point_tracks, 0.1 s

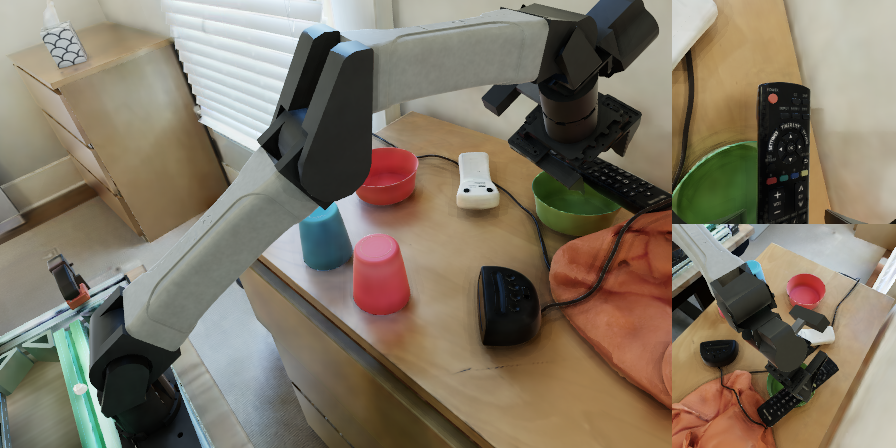R 356 -73 615, 47 27 84, 68 -72 -15, 67. Camera 460, -16 -76 -63
0: (602.2, 130.5, 0.514)
1: (575.5, 193.5, 0.621)
2: (625.0, 145.7, 0.608)

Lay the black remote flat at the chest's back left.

0: (602.1, 137.7, 0.531)
1: (575.9, 197.6, 0.639)
2: (624.0, 151.0, 0.626)
